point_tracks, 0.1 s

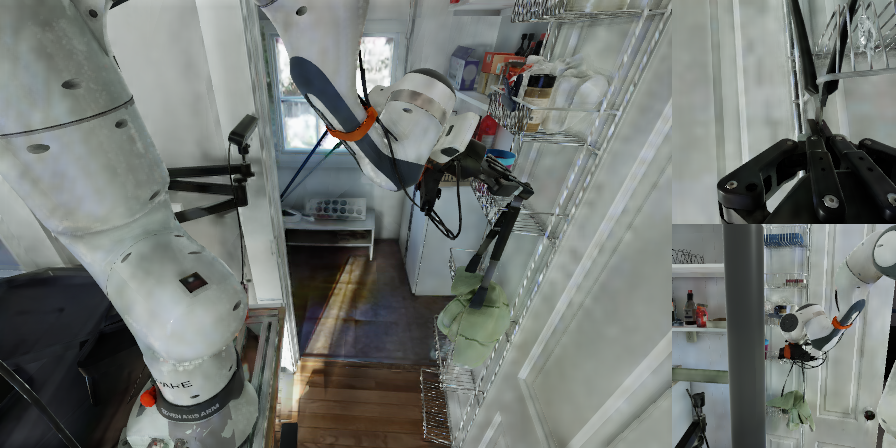R 361 -62 565, 89 45 7, 23 -58 78, 5. Camera 592, 0 -85 -53
0: (470.9, 162.1, 0.556)
1: (526.2, 194.8, 0.555)
2: (522.7, 188.3, 0.575)

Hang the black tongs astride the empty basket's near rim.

0: (470.9, 162.1, 0.556)
1: (527.9, 198.1, 0.545)
2: (521.1, 185.3, 0.584)
